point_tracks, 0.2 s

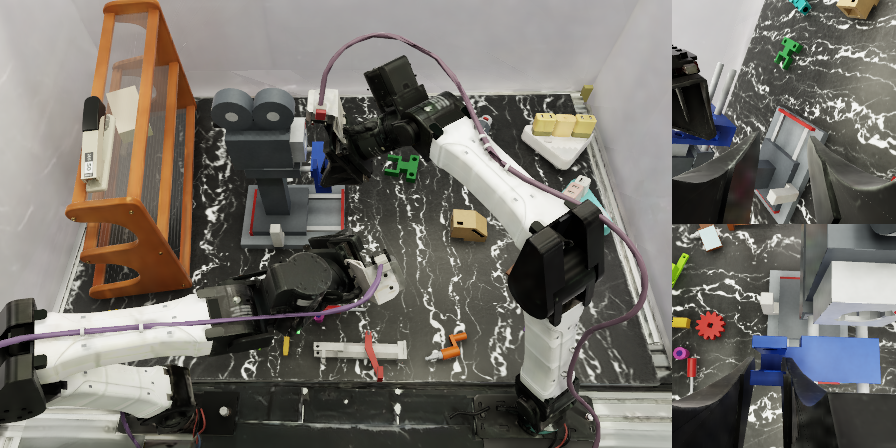R -19 -86 853, -84 26 48, 2 -86 50, 20. L 26 31 789, 63 -49 60, 40 87 28, 34. Camera 921, -4 -52 -85
0: (388.0, 149.3, 0.795)
1: (324.6, 183.0, 0.843)
2: (325.3, 163.7, 0.863)
10: (300.4, 286.9, 0.716)
11: (359.2, 258.6, 0.796)
12: (345.5, 228.7, 0.781)

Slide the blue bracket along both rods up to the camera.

0: (374.6, 148.6, 0.796)
1: (310.4, 177.8, 0.841)
2: (310.3, 168.0, 0.851)
10: (300.4, 286.9, 0.716)
11: (359.2, 258.7, 0.796)
12: (345.4, 228.5, 0.781)
